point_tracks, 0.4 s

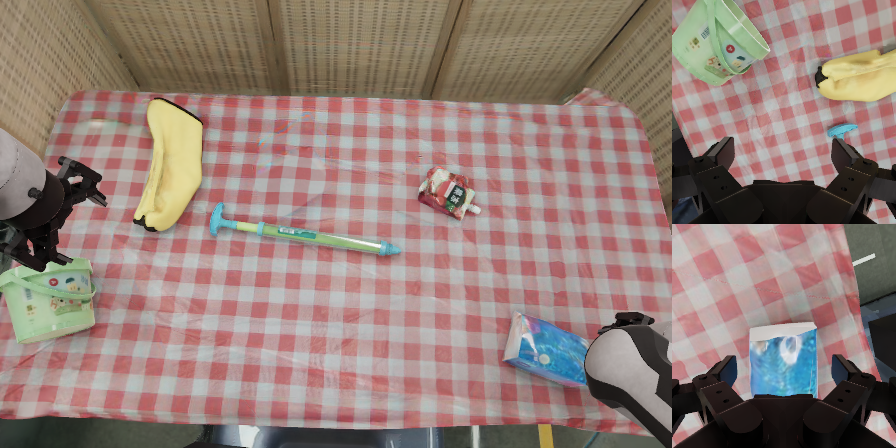R 450 231 727, -3 33 94, -41 86 -31, 85. L -365 8 613, -2 33 94, 36 -88 32, 85. Camera 864, 2 -33 -94
0: (650.1, 356.3, 0.614)
1: (605.8, 330.4, 0.744)
2: (592.8, 389.1, 0.711)
10: (26.9, 196.5, 0.500)
11: (101.6, 198.2, 0.630)
12: (61.8, 262.5, 0.596)

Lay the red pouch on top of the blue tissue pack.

0: (650.0, 355.1, 0.614)
1: (605.6, 330.5, 0.743)
2: (593.1, 387.0, 0.712)
10: (26.9, 196.5, 0.500)
11: (101.6, 198.1, 0.630)
12: (61.8, 262.6, 0.596)
